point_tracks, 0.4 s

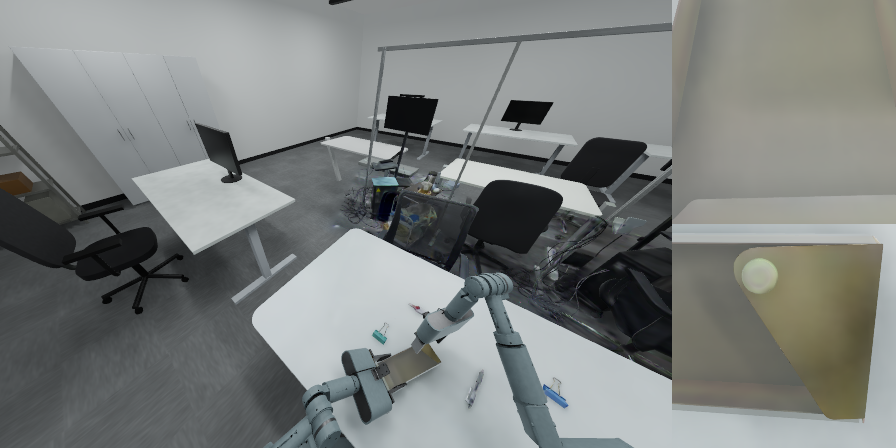R 306 399 634, -11 81 58, 93 -12 35, 88. L 187 477 610, 78 25 57, 35 58 -73, 75. Base. Camera 797, 0 -79 -62
0: (442.4, 324.8, 0.564)
1: (414.2, 348.0, 0.615)
2: (438.6, 337.1, 0.653)
10: (368.3, 379.3, 0.542)
11: (402.5, 389.0, 0.575)
12: (385.6, 355.1, 0.645)
base: (0.000, 0.000, 0.000)

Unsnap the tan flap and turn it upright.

0: (441.4, 326.0, 0.568)
1: (413.5, 348.9, 0.620)
2: (437.6, 338.1, 0.657)
10: (368.3, 380.1, 0.545)
11: (398.3, 381.7, 0.594)
12: (388.9, 362.6, 0.633)
